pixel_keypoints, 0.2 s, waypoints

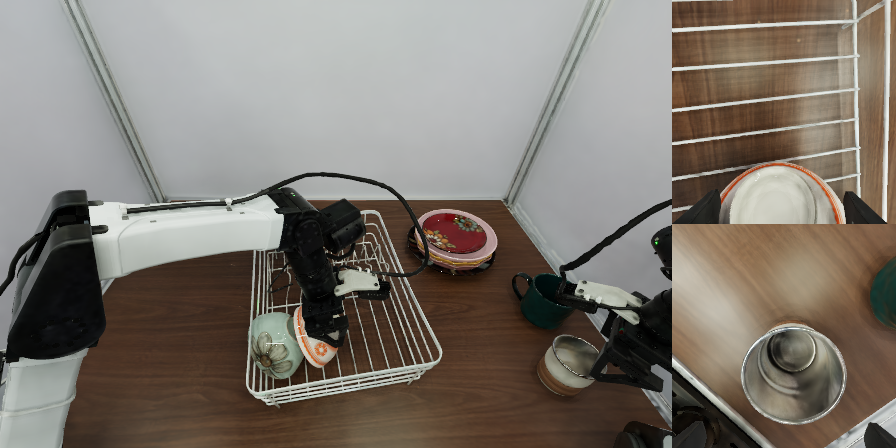R 421 200 474, -16 69 71, 68 -44 58, 92. L -1 180 550, 28 82 51, 6 51 -86, 73. Camera 582, 0 -77 -63

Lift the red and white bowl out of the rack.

R845628489763722496776646498 L479577505501678513497621503
